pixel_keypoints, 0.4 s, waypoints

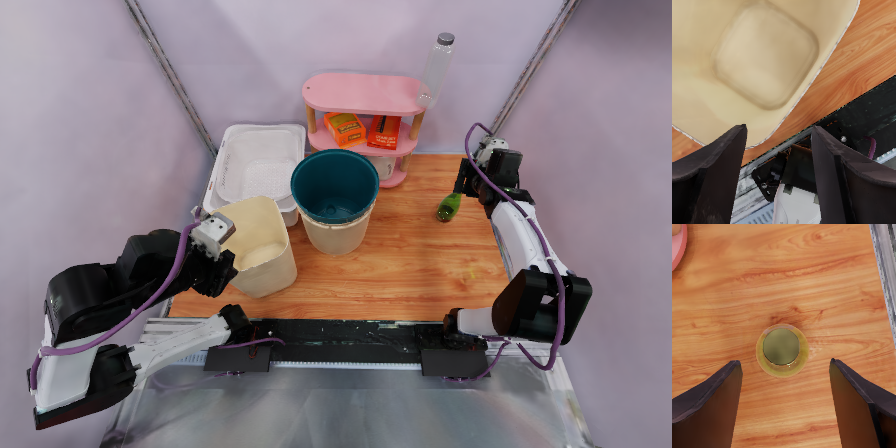R 402 -122 805, 15 -42 90, 98 15 -10, 59. L -239 90 571, 35 -21 91, 83 51 -20, 44. Camera 859, -2 -51 -86

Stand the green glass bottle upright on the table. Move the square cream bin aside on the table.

R644460500615438501646443500 L346570558387525563355527535
